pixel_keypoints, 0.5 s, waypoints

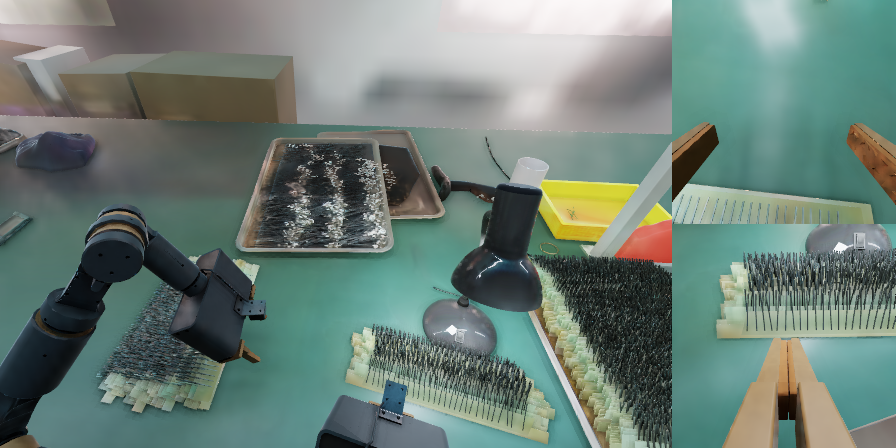R 79 263 465, 23 7 97, 95 20 -24, 0. L -137 190 550, 44 68 59, 3 64 -77, 72. Base. Camera 573, 1 -77 -64

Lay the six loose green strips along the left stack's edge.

R547847500 L375608500417702504425633497 B499476501
